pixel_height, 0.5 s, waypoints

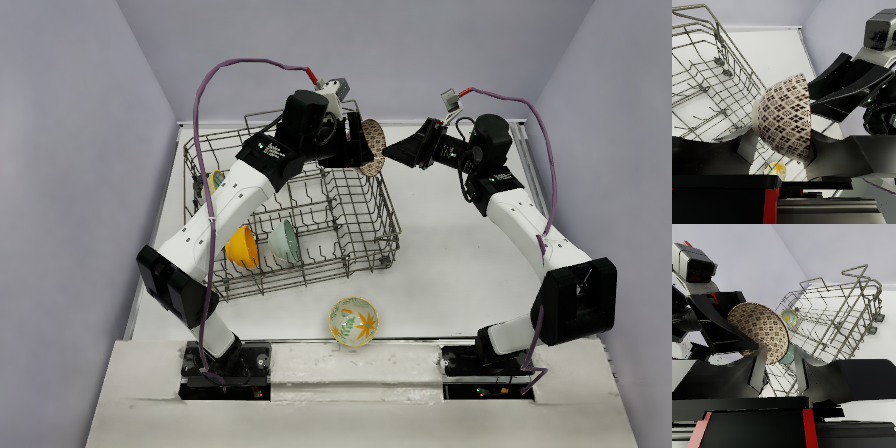R 115 627 543, -87 2 49, 37 69 63, 41. L 41 623 529, 61 49 62, 78 -48 -39, 59. Camera 966, 0 87 50, 100 0 0

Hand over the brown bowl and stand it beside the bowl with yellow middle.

R416243312468526458501 L278143319482468544459
